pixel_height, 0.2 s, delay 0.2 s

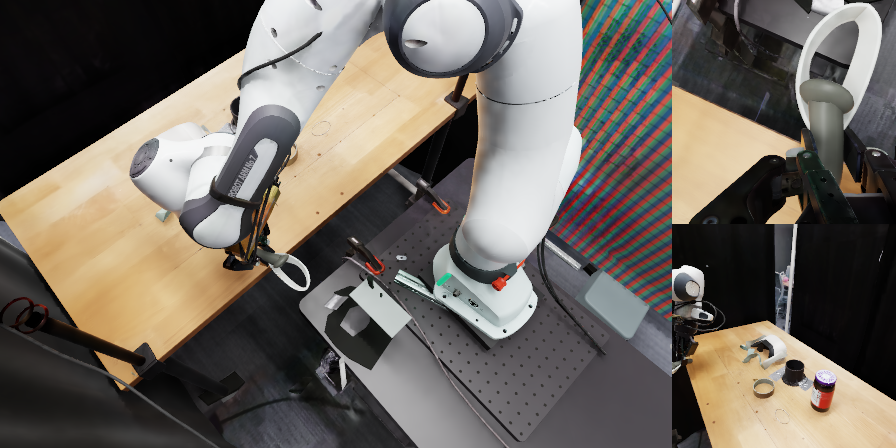R -155 829 352, 38 92 -6, -36 9 -93, 26. Camera 913, -1 89 46, 100 1 0

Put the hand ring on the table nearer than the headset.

R245238081497497501474
